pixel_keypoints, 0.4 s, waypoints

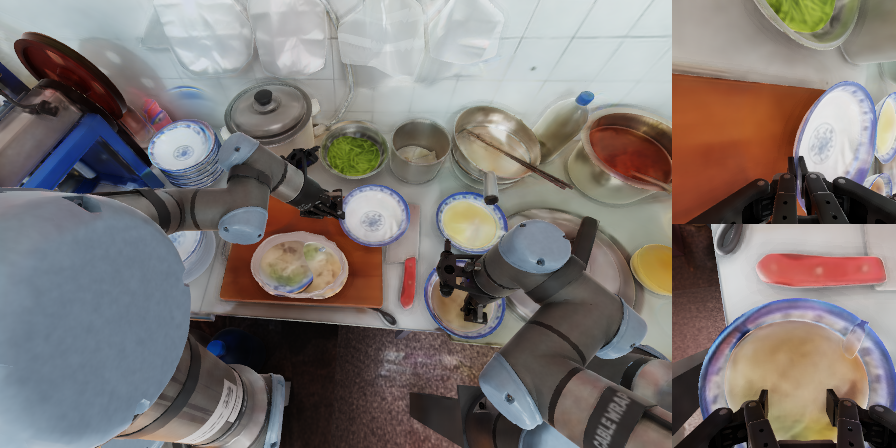R 291 169 694, 5 46 89, 17 -88 44, 55. L 10 -23 767, 62 35 70, 78 -29 -55, 7. Camera 744, -4 -45 -89

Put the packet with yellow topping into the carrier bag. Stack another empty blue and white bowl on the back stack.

R655581447632616468632594443 L469445456506475462501479458
